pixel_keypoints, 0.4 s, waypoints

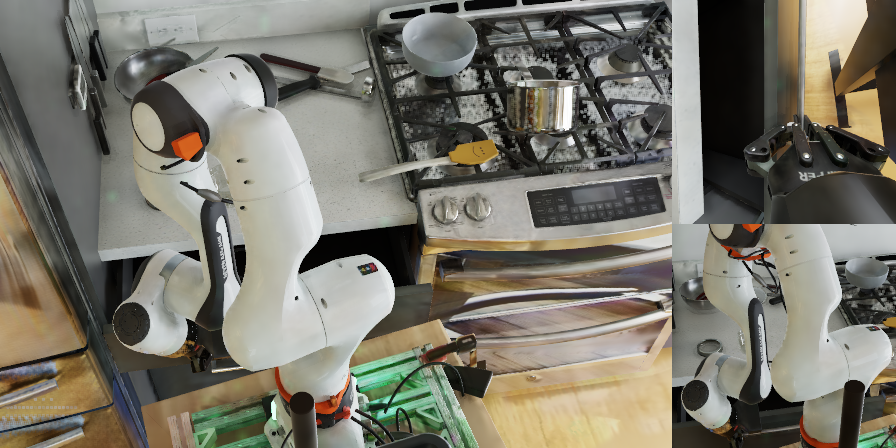R -250 236 1679, 24 22 95, 14 96 -26, 14. Camera 1381, 0 -62 -78

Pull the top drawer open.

R352674495376676494377690496
